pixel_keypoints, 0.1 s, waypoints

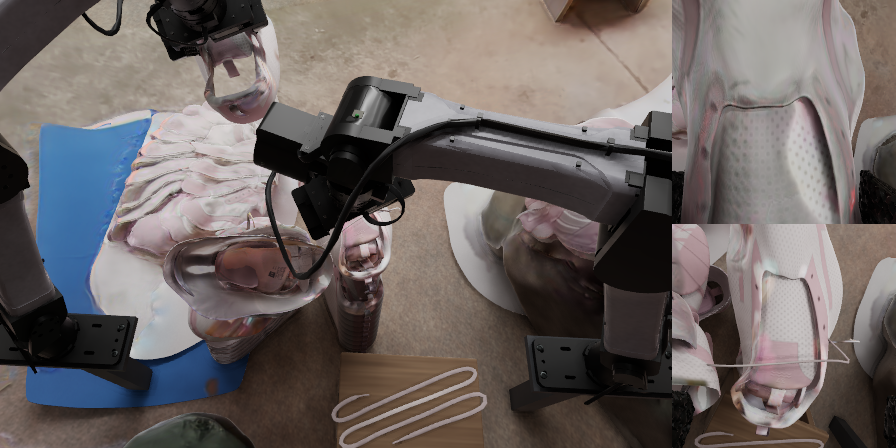R 23 -30 665, 3 14 99, 91 -42 3, 93. L -150 -253 654, 5 -2 100, 94 -34 -5, 82. Camera 1085, 0 -46 -89

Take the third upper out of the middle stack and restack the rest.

R517443539480497532554445532 L359160501422201501356239500
